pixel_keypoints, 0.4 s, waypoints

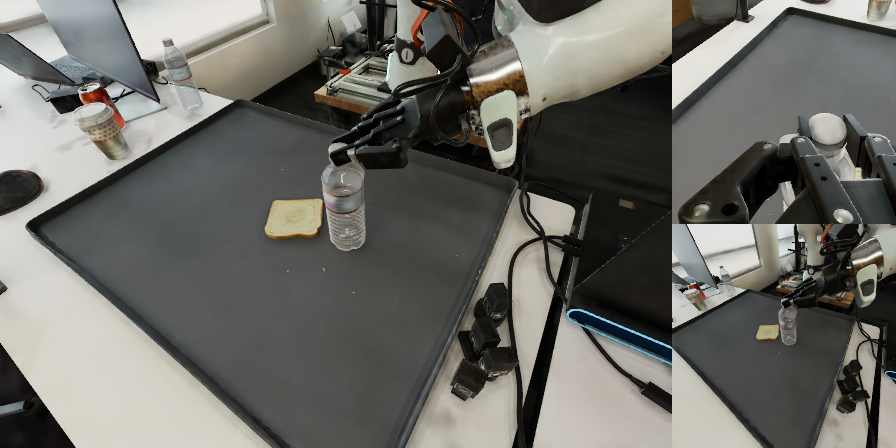R 7 -101 442, -87 26 43, 12 -73 68, 30. Camera 463, -6 -68 -73

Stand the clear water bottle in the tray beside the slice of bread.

R591364532505418552507405505
